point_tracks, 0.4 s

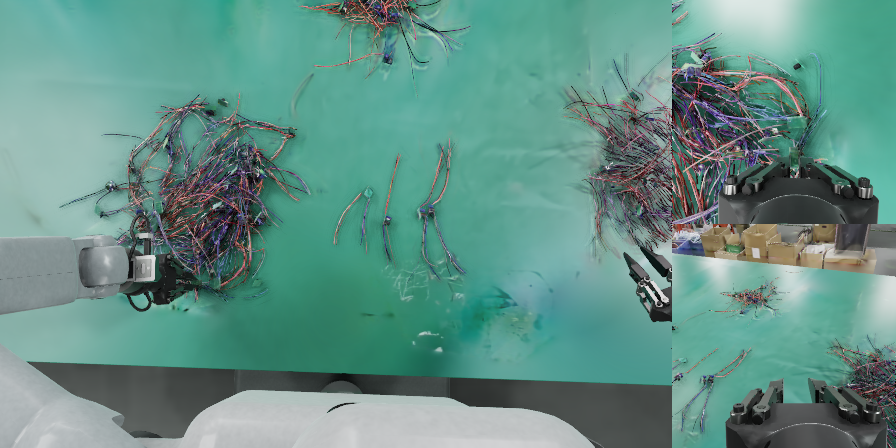R 476 49 982, -28 -65 71, 94 -32 8, 30. L -279 117 1225, 36 16 92, 6 98 -19, 11. Camera 1244, 0 -19 -98
0: (688.4, 311.9, 0.896)
1: (622.4, 260.3, 0.980)
2: (651.0, 250.2, 0.983)
10: (157.0, 278.4, 1.115)
11: (195.0, 290.9, 1.222)
12: (194.8, 275.3, 1.228)

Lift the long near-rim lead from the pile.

0: (688.2, 311.9, 0.896)
1: (622.2, 260.4, 0.980)
2: (651.0, 250.2, 0.983)
10: (149.5, 275.5, 1.069)
11: (189.7, 286.1, 1.177)
12: (189.6, 275.6, 1.181)
